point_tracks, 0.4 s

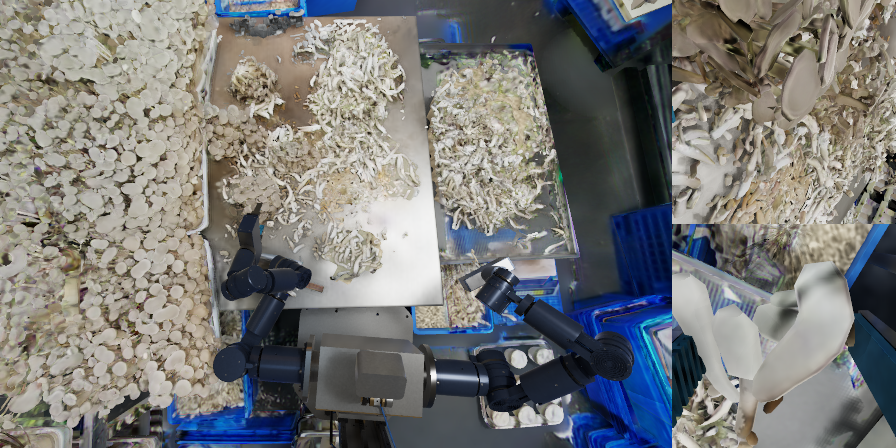R 511 179 1180, 14 11 98, -87 48 7, 54. L -258 -23 1094, 7 -65 75, 8 -75 -66, 92. Camera 1242, 1 -15 -99
0: (485.5, 274.0, 1.062)
1: (484.1, 267.8, 1.177)
2: (466.0, 277.3, 1.182)
10: (250.9, 241.6, 1.004)
11: (259.0, 204.2, 1.057)
12: (261.6, 229.2, 1.131)

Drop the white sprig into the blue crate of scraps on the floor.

0: (492.4, 280.1, 1.189)
1: (491.0, 274.1, 1.304)
2: (478.6, 286.8, 1.305)
10: (250.0, 241.7, 1.003)
11: (258.2, 204.3, 1.057)
12: (260.8, 229.3, 1.130)
